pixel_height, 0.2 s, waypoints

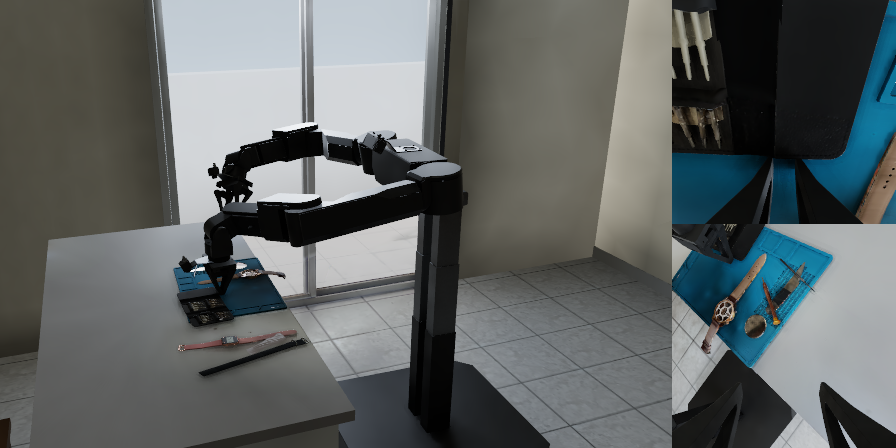R -323 671 1971, -8 75 -66, -80 35 49, 62. L -310 790 1652, -1 100 1, -45 -1 89, 16. Base. Camera 805, 0 34 94, 100 0 0

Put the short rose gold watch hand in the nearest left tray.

R231209134500500500501 L220290014500500500501
